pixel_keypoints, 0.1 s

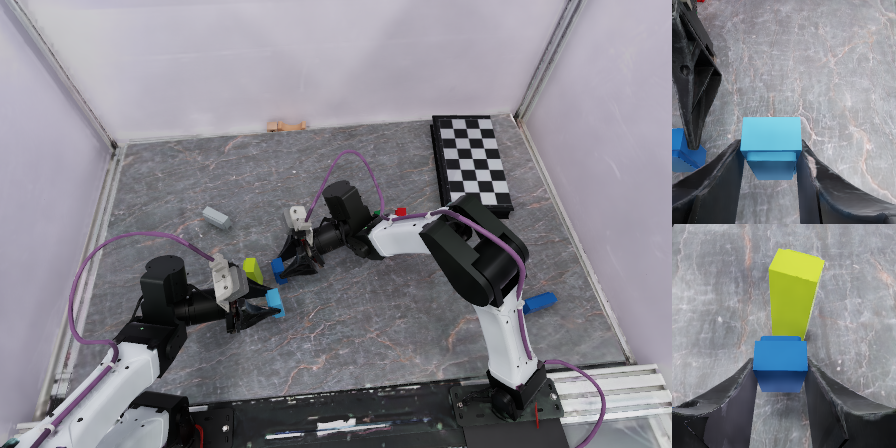R -115 89 861, -92 39 5, -32 -81 50, 31. L -116 143 761, 94 -13 32, 29 81 -51, 31. Camera 843, -2 -53 -85

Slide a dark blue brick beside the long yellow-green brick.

R496532506447577512442553506 L371634500440630504436601497
